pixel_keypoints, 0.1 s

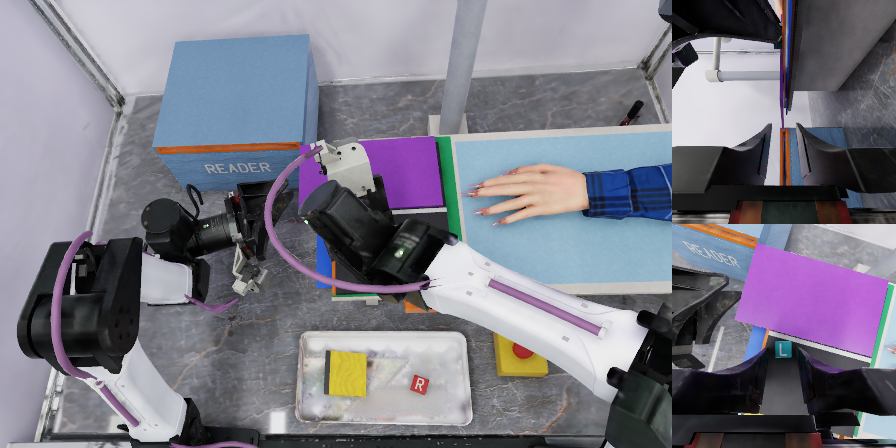R 25 -2 746, -15 -39 91, 95 -30 3, 43. L -85 -49 801, 96 -28 3, 10 43 90, 36. Camera 835, -10 -44 -89

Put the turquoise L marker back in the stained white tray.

R533549497497501495534484496 L377486500451466497445443503
